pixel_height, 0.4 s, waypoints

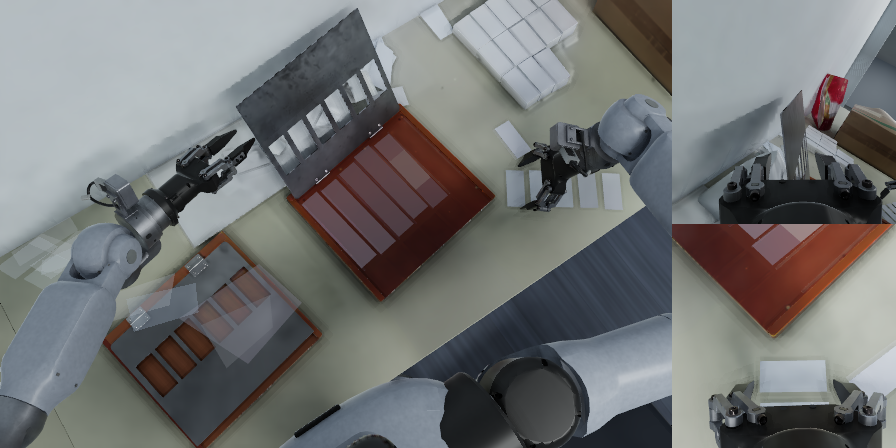R 365 1212 428, -34 94 1, 3 0 100, 89. L -163 1030 452, 66 18 73, 71 -48 -52, 50. Camera 1222, 0 96 28, 100 0 0

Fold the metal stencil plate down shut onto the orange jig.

R529177058501507509501 L250127181496497495482
